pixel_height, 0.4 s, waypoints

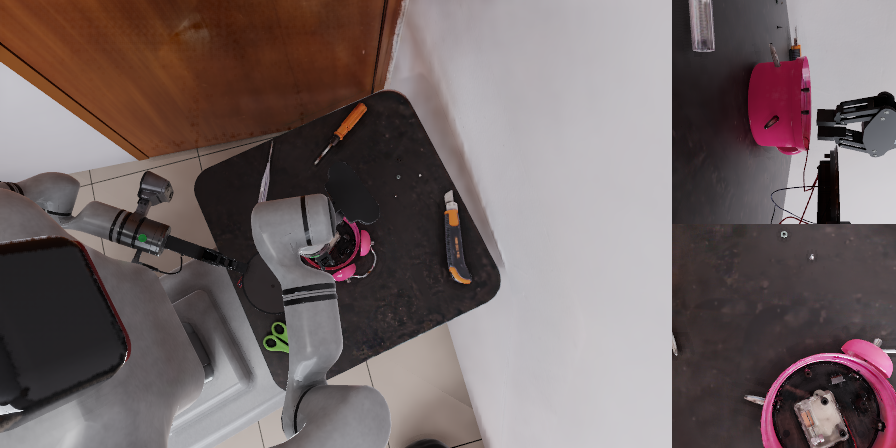R -39 838 107, 1 100 4, 54 2 -84, 21. L -172 827 71, 92 23 -31, 21 -97 -7, 2. Camera 922, -1 98 18, 100 1 0

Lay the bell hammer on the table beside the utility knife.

R313243080501503500499 L242268096500500500498
